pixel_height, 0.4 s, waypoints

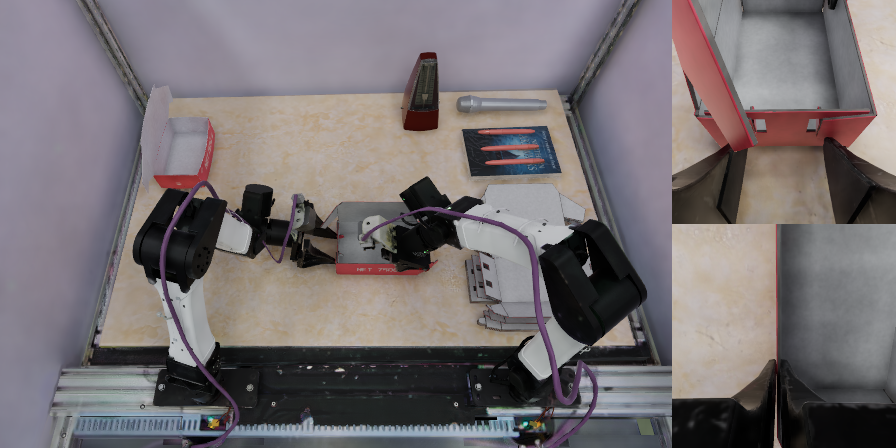R 100 917 407, -54 84 1, 2 0 100, 2. L -43 935 463, 98 21 -4, -4 -2 -100, 56. Camera 969, -3 87 49, 100 4 0

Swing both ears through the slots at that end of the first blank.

R401265055501499499524 L320249053499501498499
